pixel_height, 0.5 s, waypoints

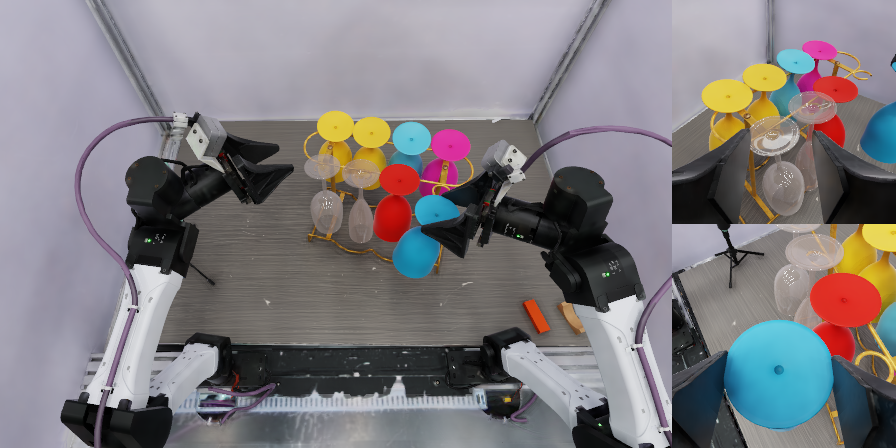R 157 575 349, -86 19 48, 50 10 86, 75. L -109 530 429, 84 -13 53, 53 -5 -85, 46. Camera 965, -2 87 50, 100 2 0

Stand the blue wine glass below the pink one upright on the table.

R414201418450504519459 L290137452561514506499
